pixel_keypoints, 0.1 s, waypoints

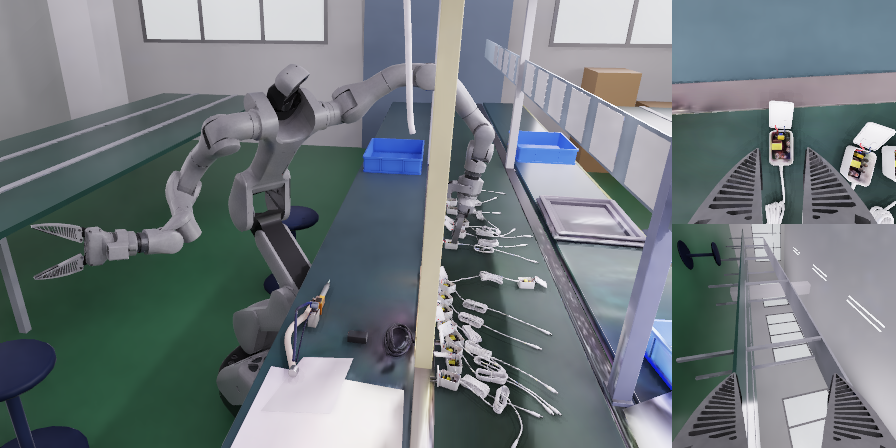R -754 71 1263, -78 7 -62, 6 -98 -18, 119. L 447 47 1886, -15 90 42, 23 -38 90, 57. Base. Head 32 44. Camera 822, 0 -92 -39

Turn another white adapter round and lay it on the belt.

R255534500205581500202502500 L626477501618514501618527501 B500500500 E500500
